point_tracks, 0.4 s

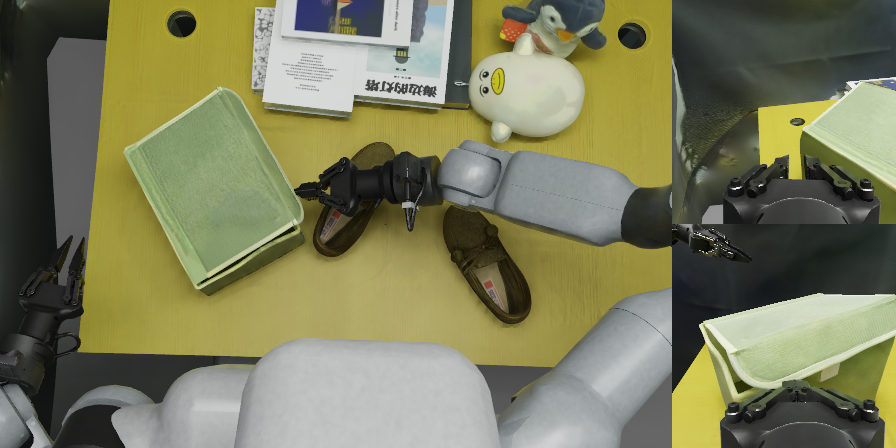R -75 -50 1194, -90 8 43, 0 -98 18, 0. L -394 29 1102, 15 -82 55, 98 19 1, 19. Camera 1338, 0 -17 -99
0: (357.2, 186.0, 1.143)
1: (290.4, 199.6, 1.193)
2: (290.5, 187.7, 1.196)
10: (46.0, 313.2, 1.036)
11: (88.3, 245.4, 1.103)
12: (63.1, 240.6, 1.102)

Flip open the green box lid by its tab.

0: (322.3, 188.1, 1.035)
1: (249.5, 202.2, 1.082)
2: (249.7, 189.0, 1.086)
10: (121.7, 359.4, 1.031)
11: (136.6, 280.4, 1.084)
12: (123.1, 280.8, 1.084)
